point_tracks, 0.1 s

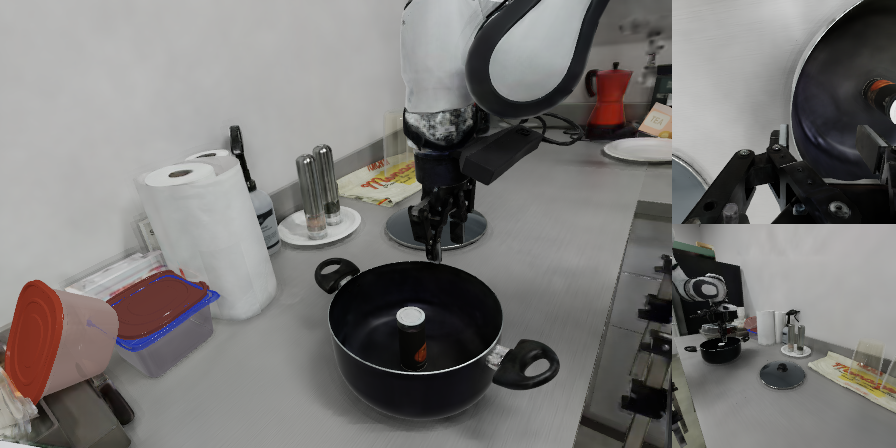R 167 36 588, 17 88 45, -72 42 -56, 60. Camera 469, -13 -89 -44
0: (442.3, 174.0, 0.535)
1: (460.0, 236.5, 0.611)
2: (430.8, 260.3, 0.566)

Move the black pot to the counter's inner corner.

0: (459.0, 165.1, 0.541)
1: (471.8, 229.2, 0.617)
2: (443.8, 251.2, 0.571)
